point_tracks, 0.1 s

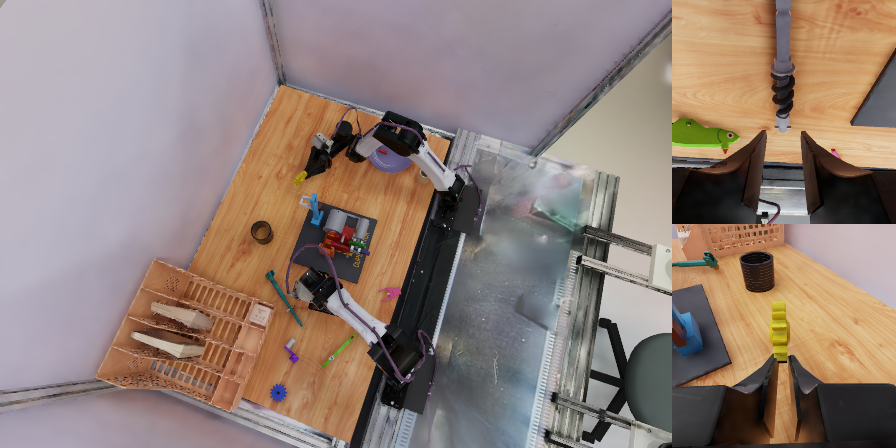R -104 -176 1408, -73 65 -23, -68 -70 21, 12. L 6 260 1271, -4 30 95, 26 -92 30, 31. Camera 1349, 0 -30 -95
0: (331.5, 153.8, 1.435)
1: (309.7, 177.3, 1.404)
2: (303.8, 171.3, 1.411)
10: (339.6, 300.8, 1.157)
11: (339.9, 297.5, 1.279)
12: (335.8, 313.1, 1.264)

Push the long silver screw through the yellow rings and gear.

0: (331.5, 153.8, 1.435)
1: (308.6, 176.2, 1.406)
2: (304.9, 172.4, 1.410)
10: (340.3, 301.4, 1.156)
11: (341.8, 297.8, 1.278)
12: (337.5, 313.3, 1.263)
